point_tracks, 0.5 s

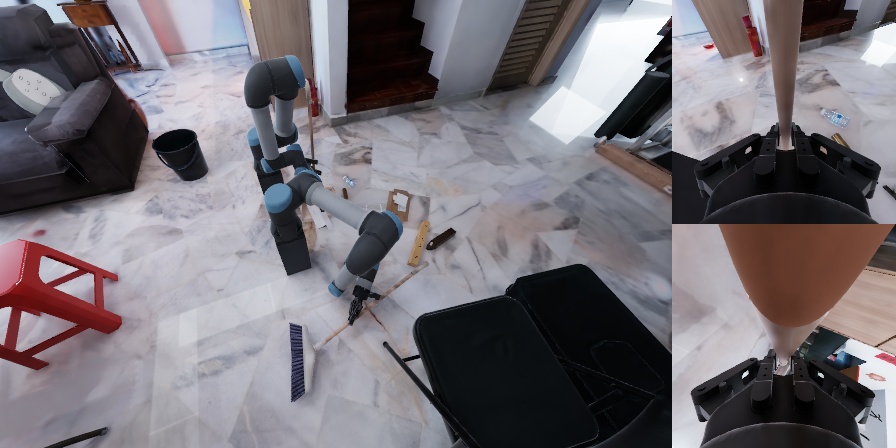R 68 441 1106, -38 88 -27, 18 -21 -96, 18. L -140 -336 1531, 13 -27 95, 98 19 -8, 16. Camera 1227, -2 -62 -78
0: (360.2, 295.2, 1.139)
1: (349.8, 319.8, 1.125)
2: (351.9, 321.3, 1.088)
10: (309.3, 172.3, 1.417)
11: (316.6, 171.4, 1.530)
12: (311.1, 170.4, 1.533)

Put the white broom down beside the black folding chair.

0: (361.4, 296.4, 1.139)
1: (350.5, 320.7, 1.121)
2: (351.8, 321.8, 1.102)
10: (309.2, 171.0, 1.411)
11: (315.3, 170.3, 1.525)
12: (312.2, 169.8, 1.527)
